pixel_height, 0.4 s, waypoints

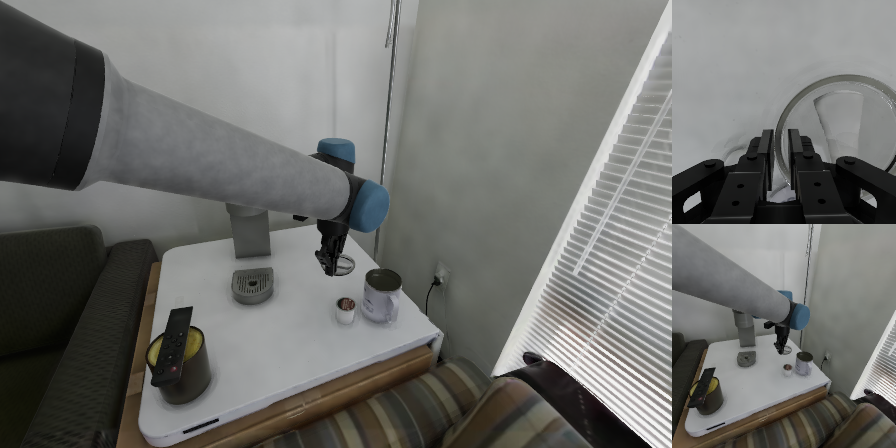R 7 416 570, 0 100 0, 43 0 90, 9. Camera 521, 2 46 89, 100 -4 0

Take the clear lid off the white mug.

R330287042500500500491
